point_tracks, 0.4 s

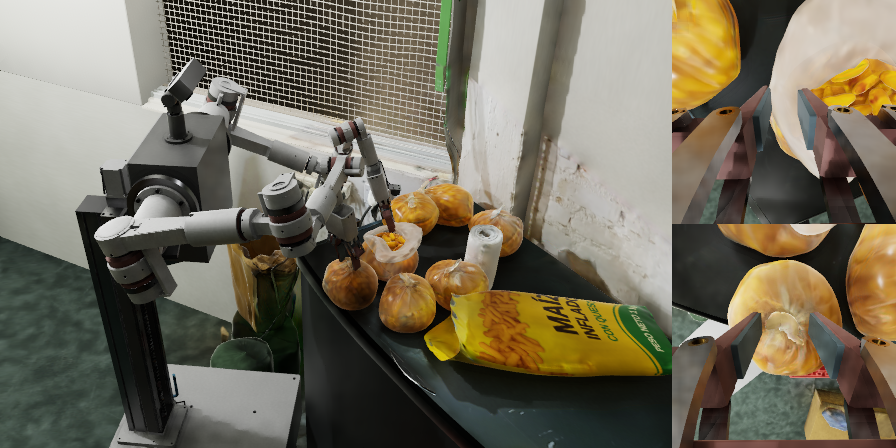R 34 94 1829, 17 71 69, 70 40 -59, 43. L 154 0 1997, 29 79 54, 2 56 -83, 21. Camera 1235, 0 -83 -56
0: (341.4, 227.9, 1.746)
1: (340.7, 255.7, 1.847)
2: (358.2, 266.2, 1.810)
10: (380.1, 189.2, 1.932)
11: (391.8, 228.4, 1.980)
12: (390.6, 220.0, 2.014)

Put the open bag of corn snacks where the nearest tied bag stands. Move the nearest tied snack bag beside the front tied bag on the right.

0: (341.4, 226.1, 1.743)
1: (340.2, 253.8, 1.845)
2: (358.6, 264.8, 1.806)
10: (380.1, 187.6, 1.929)
11: (391.9, 227.1, 1.976)
12: (390.6, 218.2, 2.013)
